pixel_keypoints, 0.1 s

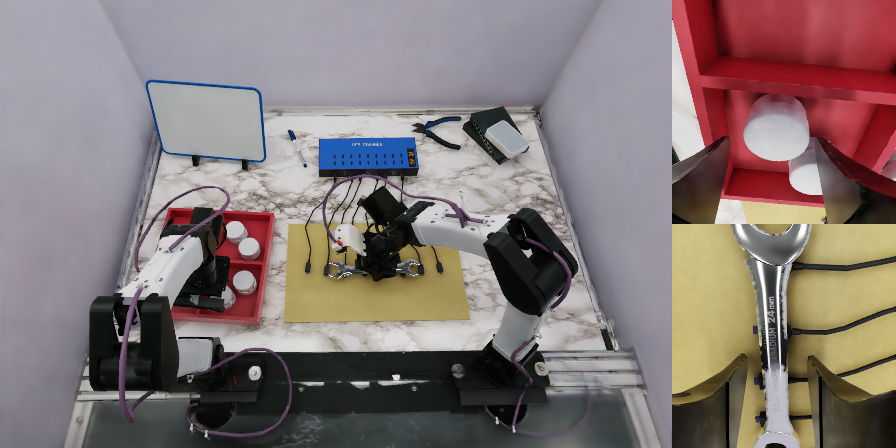R 91 102 1011, -45 46 76, -4 -86 50, 47. L -267 160 958, -23 53 82, -2 -84 54, 65. Camera 962, 0 -49 -87

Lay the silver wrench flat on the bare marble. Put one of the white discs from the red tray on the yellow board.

R566532500539581502536547498 L384568503384578500380626505
